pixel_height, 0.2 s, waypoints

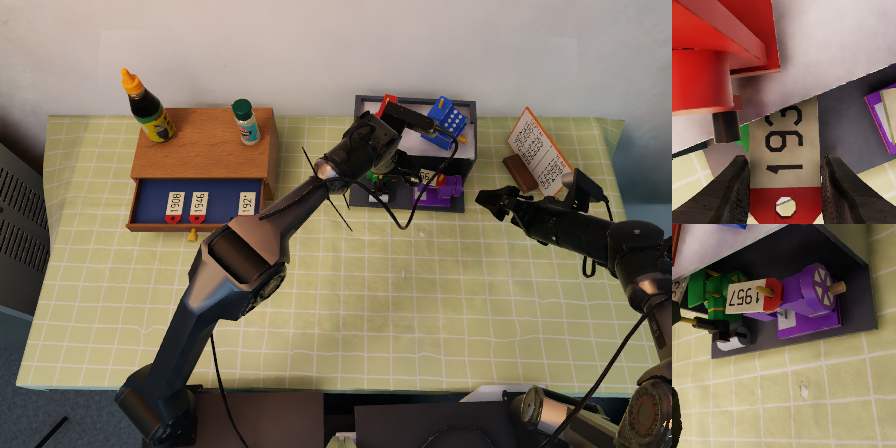R 275 691 334, -46 67 58, 78 62 -10, 95. L 82 737 451, 15 92 36, 90 3 -45, 29. Camera 861, -1 91 40, 100 1 0

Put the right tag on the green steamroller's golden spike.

R502208170500500500501 L384164119500500500471
